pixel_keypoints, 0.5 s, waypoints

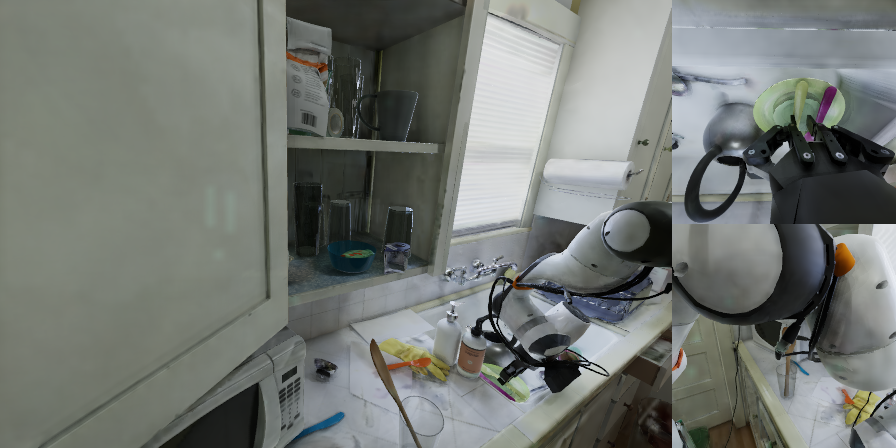R 554 508 903, -22 81 54, -87 9 -48, 26. Camera 825, 5 -96 -27

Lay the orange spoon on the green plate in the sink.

R705666423685695433675704424
